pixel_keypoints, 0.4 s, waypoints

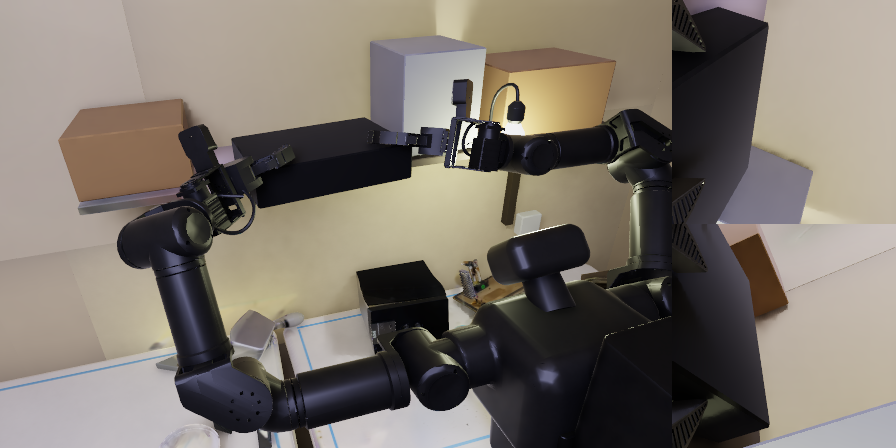R 82 -191 1041, -86 -15 49, 51 -10 86, 108. L -139 -142 970, 29 -41 86, 89 -22 -41, 108. Camera 1060, -4 -87 -48

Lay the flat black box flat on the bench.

R609385463543378439559376453 L422439446479393441425412450
